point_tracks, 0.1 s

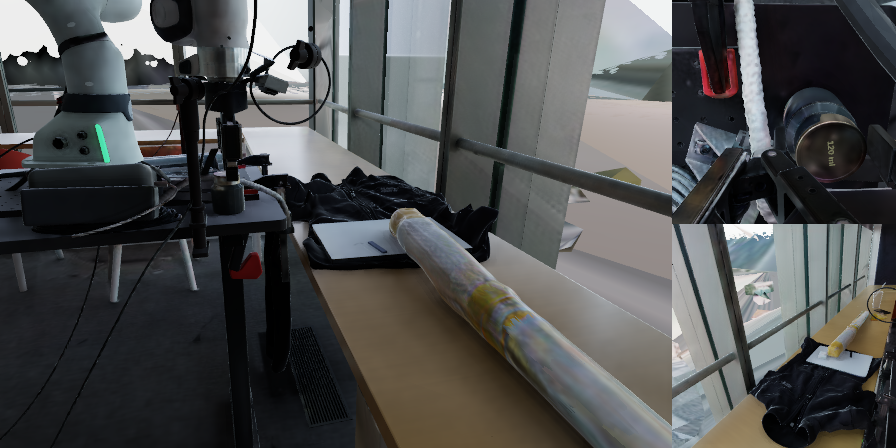R -196 -94 824, -1 95 32, 30 31 -90, 60. Camera 357, 1 -95 -32
0: (226.3, 106.8, 0.785)
1: (229.2, 169.0, 0.860)
2: (232.9, 177.9, 0.788)

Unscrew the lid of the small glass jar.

0: (226.1, 107.4, 0.784)
1: (229.0, 169.7, 0.858)
2: (232.9, 178.7, 0.787)
